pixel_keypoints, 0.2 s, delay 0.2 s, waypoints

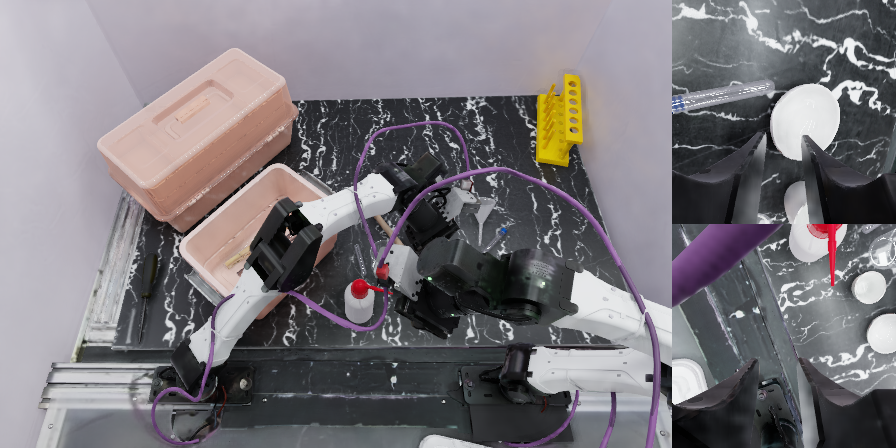R 136 150 754, -51 24 83, 35 -82 46, 29. L 214 69 989, 63 60 49, 14 54 -83, 29. Camera 941, -3 -50 -86

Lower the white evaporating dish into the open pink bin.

R635624500577658498586613502 L570506514603562519597544512
